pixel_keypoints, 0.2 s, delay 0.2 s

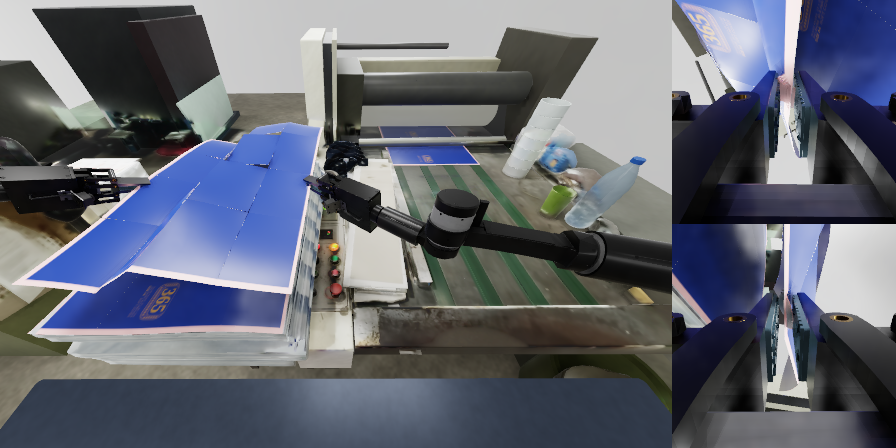R -64 -107 593, -71 -41 57, -15 -70 -70, 9. L -505 -104 596, 66 -20 72, -48 63 61, 9. Base. Camera 647, -1 -71 -70

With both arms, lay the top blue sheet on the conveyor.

R509462500477443495474434505 L232432463304436472304428481
